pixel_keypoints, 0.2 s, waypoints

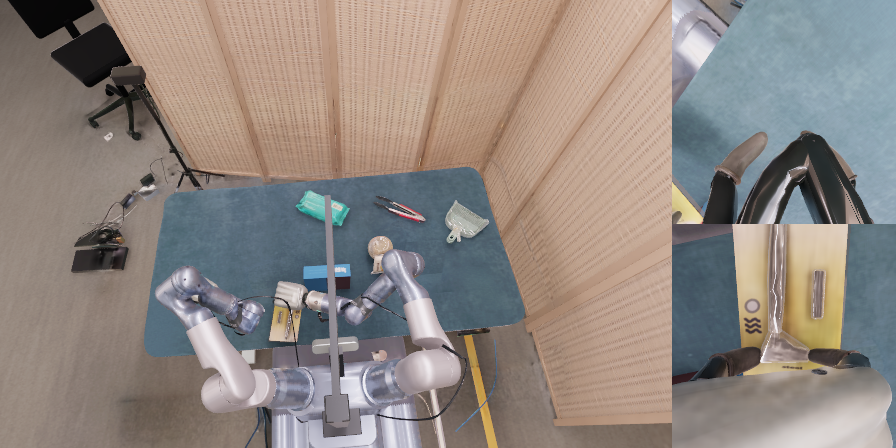R -154 265 1296, -5 44 90, -99 -14 1, 41, tips -7 90 122, -21 125 143, -23 82 89, -39 73 79, -55 74 71. L -423 257 1256, 9 42 90, -73 -59 35, 30, tips 23 90 118, 45 118 139, 34 79 81, 48 76 68, 58 79 49. Camera 1403, -2 -48 -88

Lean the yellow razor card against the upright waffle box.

R484608489485603500479602498t500500500i500500500 L357602500367608501378625499t500501499i500499500
